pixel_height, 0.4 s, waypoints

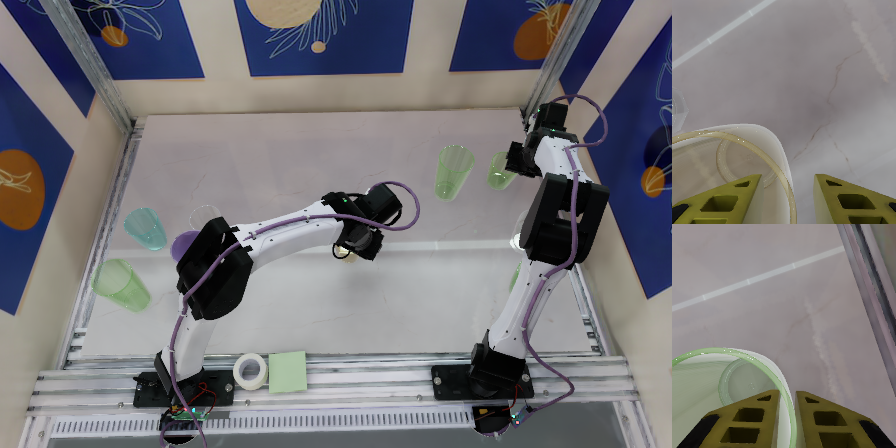R 448 875 689, 13 87 47, 95 4 -32, 7. L 49 877 471, 16 93 32, 87 2 -50, 24. Camera 948, -1 86 51, 100 2 0

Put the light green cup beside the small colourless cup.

R530147145505497498493 L360241105500500501501
